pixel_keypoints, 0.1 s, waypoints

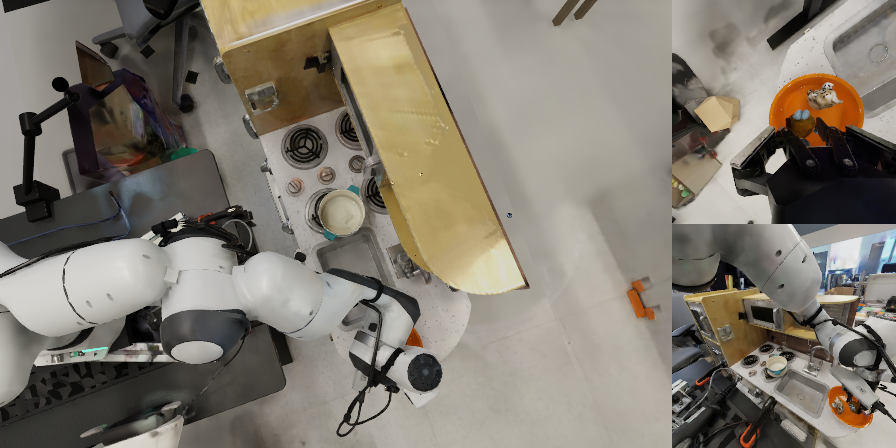R 137 345 1197, -7 21 97, 22 -95 23, 44. Camera 1370, 0 -17 -99

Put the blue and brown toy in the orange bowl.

R567703523557706525558692517
